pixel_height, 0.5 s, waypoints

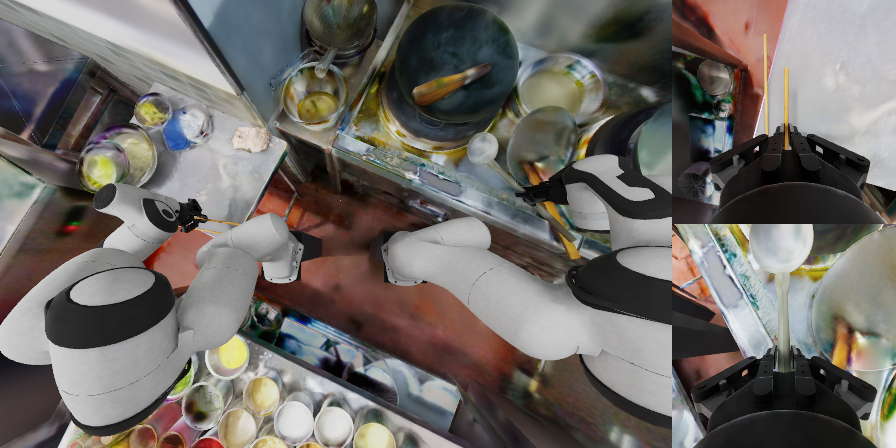R 623 771 204, -20 94 29, 83 0 56, 22. L -578 781 120, 2 100 -2, 15 2 99, 6. Camera 864, -7 99 12, 100 7 0

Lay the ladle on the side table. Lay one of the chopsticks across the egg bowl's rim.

R526182203500488499478 L179249145502506501494
